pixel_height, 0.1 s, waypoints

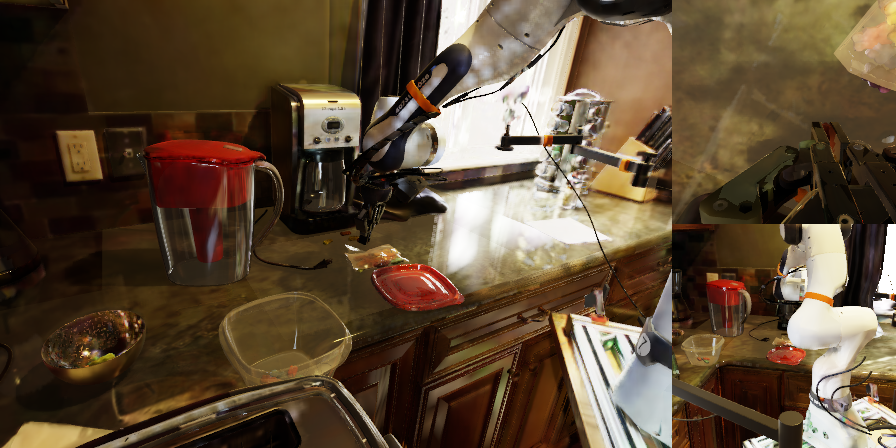R 87 393 871, -12 99 7, -49 1 -87, 10. Camera 409, 1 38 92, 100 -4 0

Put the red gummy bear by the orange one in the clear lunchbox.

R366229039499499499490
